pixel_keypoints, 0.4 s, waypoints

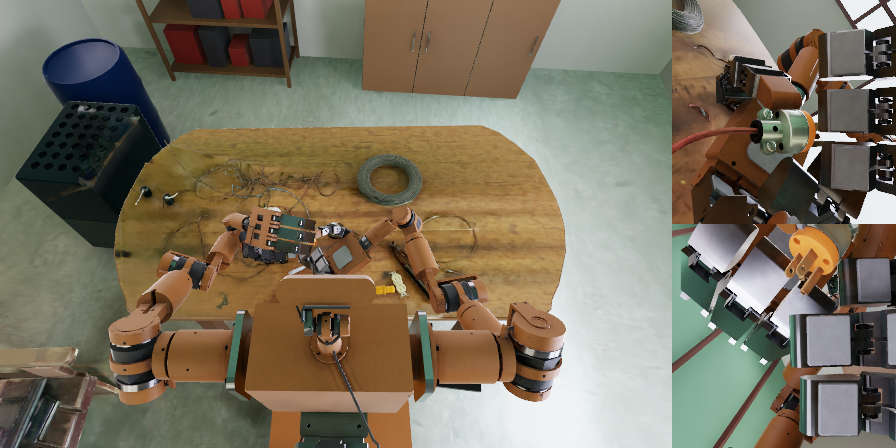R -79 59 1248, -53 -49 -69, 27 -87 41, 15, tips -139 -54 128, -139 -96 117, -87 -100 114, -68 -126 102. L -111 85 1237, 64 28 71, 70 -58 -41, 35, tips -135 64 124, -133 105 123, -108 130 122, -81 153 114. Camera 1283, -3 -53 -85

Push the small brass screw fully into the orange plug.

R496550499475531500477520497t501500500m500500500r500500500 L437526494470535496460546493t500500500i500500501m501499500r501499500
